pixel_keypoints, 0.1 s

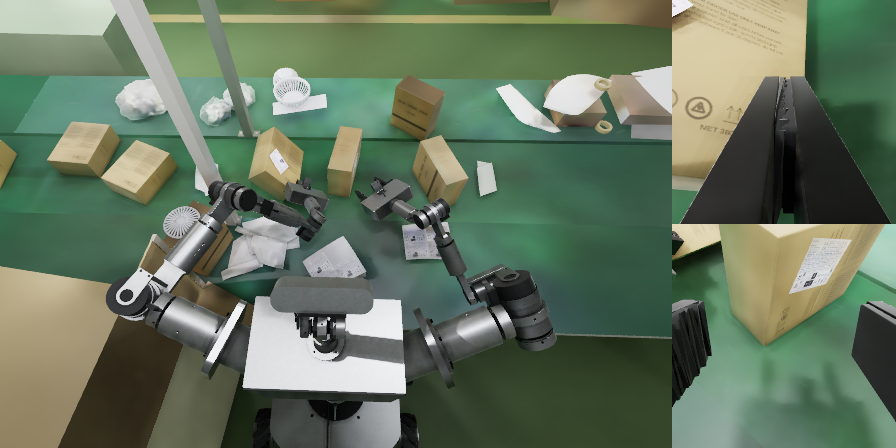R 111 -123 1233, -42 -39 82, 81 -57 15, 71. L -142 -151 1366, -30 -43 85, 88 21 42, 0. Camera 1198, -2 -49 -87

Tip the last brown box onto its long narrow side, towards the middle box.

R551464500 L473461507467445506463443506
